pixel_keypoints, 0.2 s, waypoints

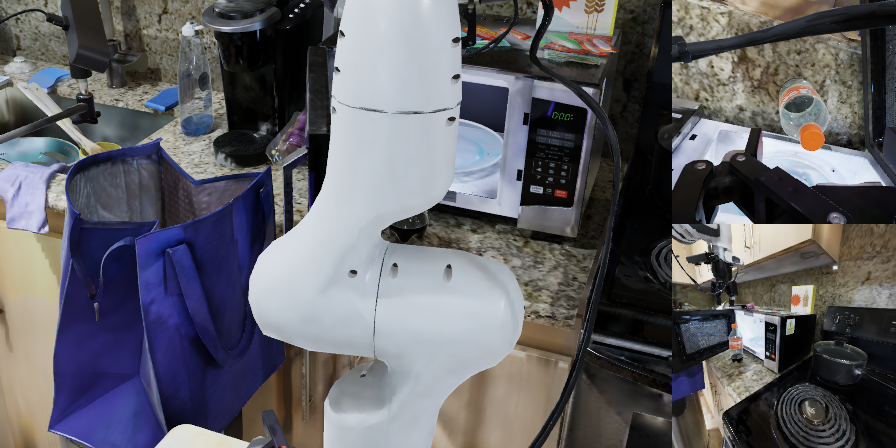R 128 -229 1360, -4 88 47, -99 -9 10, 88. Camera 764, 1 -88 -48

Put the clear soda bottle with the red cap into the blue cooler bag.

R582162540612279538544273539
